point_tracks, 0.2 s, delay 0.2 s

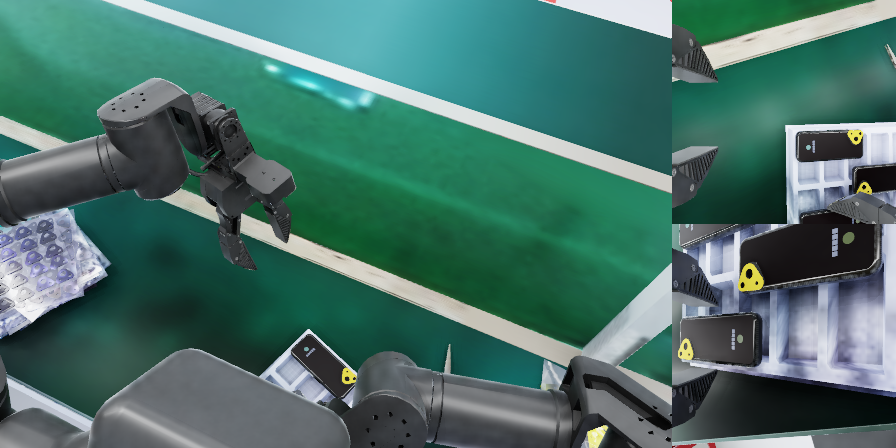R -103 295 916, -36 14 92, -69 62 -37, 60. L -111 41 973, 22 66 72, -69 62 -36, 61. Camera 972, 0 -51 -86
0: (290.7, 435.9, 0.805)
1: (286.5, 402.3, 0.931)
2: (247.0, 442.1, 0.901)
10: (240.6, 197.1, 0.887)
11: (246.5, 266.4, 0.959)
12: (284.3, 233.6, 0.988)

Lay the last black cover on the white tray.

0: (290.3, 435.1, 0.799)
1: (286.5, 400.9, 0.925)
2: (245.7, 442.2, 0.894)
10: (240.6, 197.3, 0.887)
11: (246.3, 266.7, 0.958)
12: (284.6, 233.5, 0.988)
